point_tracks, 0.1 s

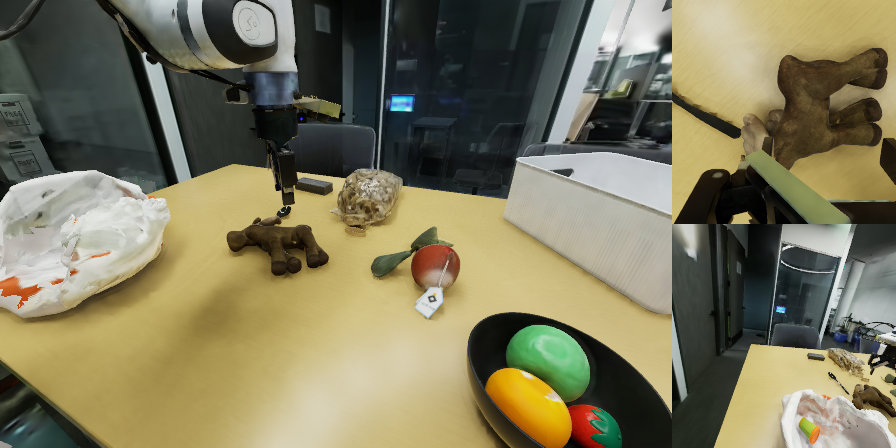R -103 -57 554, 2 89 46, 35 43 -83, 78. Camera 340, -2 -89 -46
0: (277.6, 133.7, 0.499)
1: (280.1, 187.9, 0.595)
2: (289.9, 204.8, 0.513)

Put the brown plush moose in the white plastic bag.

0: (277.6, 135.1, 0.499)
1: (280.2, 189.0, 0.596)
2: (290.0, 206.1, 0.514)
